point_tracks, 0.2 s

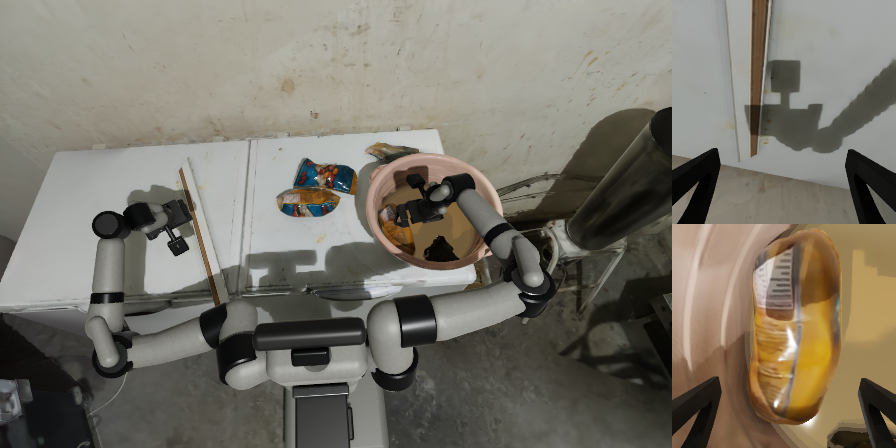R 221 -14 1063, -33 30 89, 90 -17 39, 88. L -484 -4 1030, -20 14 97, -85 47 -24, 80. Camera 1073, -2 -48 -88
0: (431.6, 205.4, 0.955)
1: (393.9, 222.3, 1.041)
2: (423.2, 216.5, 1.084)
10: (159.7, 216.0, 0.914)
11: (155.1, 230.8, 1.018)
12: (187.6, 214.8, 1.042)

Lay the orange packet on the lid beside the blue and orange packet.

0: (421.9, 213.6, 1.001)
1: (386.7, 230.4, 1.086)
2: (415.4, 224.0, 1.130)
10: (159.6, 215.9, 0.914)
11: (154.9, 230.8, 1.018)
12: (187.5, 214.8, 1.042)
